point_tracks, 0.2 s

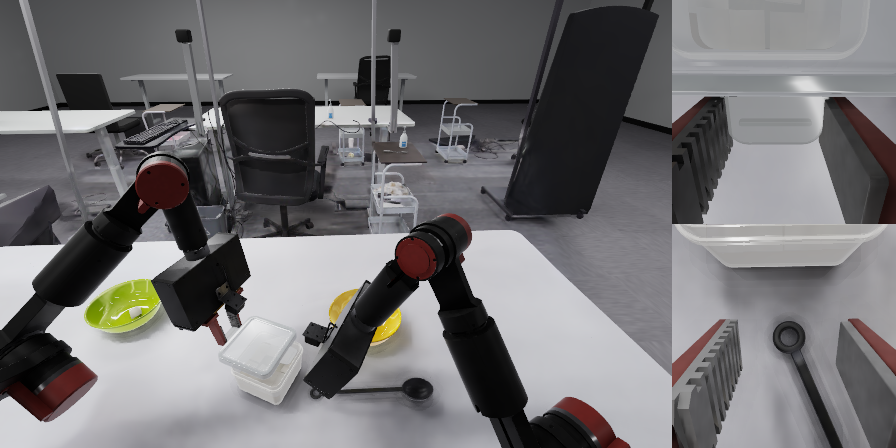R -27 237 521, -40 69 61, 40 -46 79, 36. L -189 187 562, 15 89 44, -39 46 -80, 32. Base. Camera 541, 0 -86 -50
0: (350.8, 333.7, 0.448)
1: (311.5, 384.0, 0.499)
2: (326.8, 355.7, 0.543)
10: (206.3, 274.9, 0.509)
11: (218.6, 341.8, 0.541)
12: (237.9, 320.3, 0.582)
base: (0.000, 0.000, 0.000)

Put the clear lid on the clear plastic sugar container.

0: (350.7, 333.6, 0.448)
1: (311.4, 384.0, 0.499)
2: (326.7, 355.6, 0.543)
10: (209.8, 275.1, 0.509)
11: (228.0, 335.1, 0.554)
12: (235.5, 326.9, 0.570)
base: (0.000, 0.000, -0.005)
